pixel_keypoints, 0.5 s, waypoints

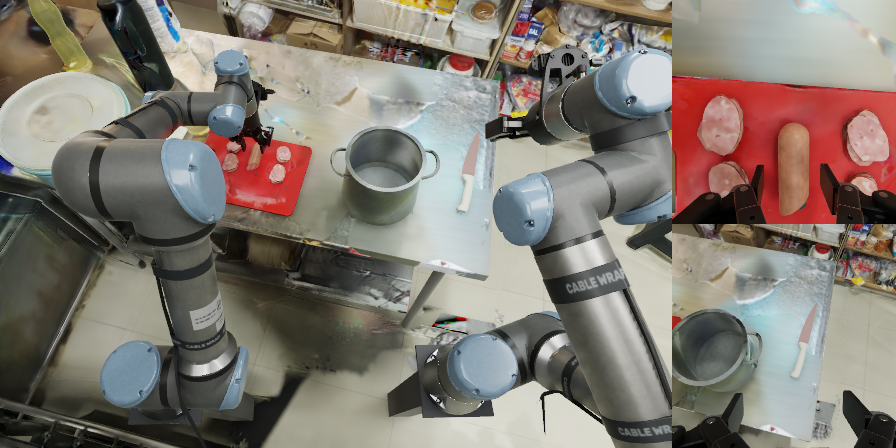R 334 -163 760, -1 -2 100, 100 -1 1, 88. L -243 -223 1206, -1 46 89, 99 14 -6, 53. Camera 1022, 1 -46 -89

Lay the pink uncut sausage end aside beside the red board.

L413357522429398520411395519
